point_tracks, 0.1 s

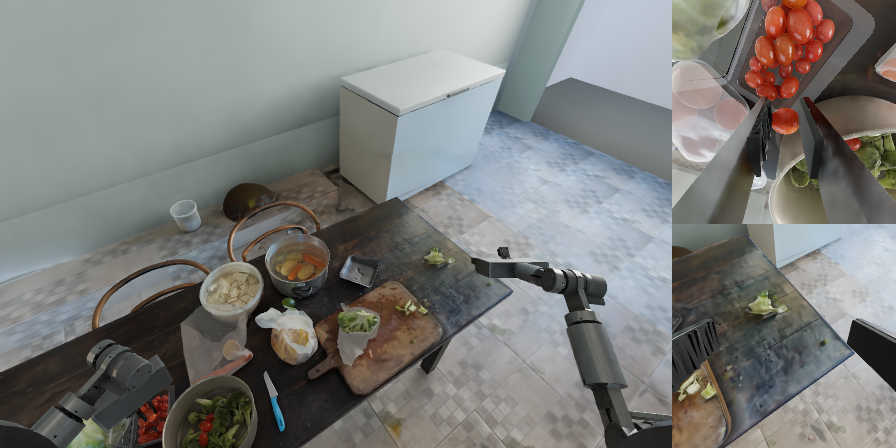R 501 120 1043, -1 -4 100, 100 0 1, 96. L -505 509 861, -4 78 62, 66 -45 61, 19. Base. Camera 1090, 0 -71 -71
0: (510.0, 267.2, 0.923)
1: (472.0, 260.9, 1.043)
2: (507.5, 260.8, 1.043)
10: (133.1, 392.6, 0.787)
11: (155.9, 407.2, 0.873)
12: (141.2, 418.8, 0.850)
base: (0.000, 0.000, 0.000)

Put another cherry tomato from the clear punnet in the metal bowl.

10: (134.2, 391.4, 0.780)
11: (157.2, 405.6, 0.868)
12: (142.7, 417.0, 0.845)
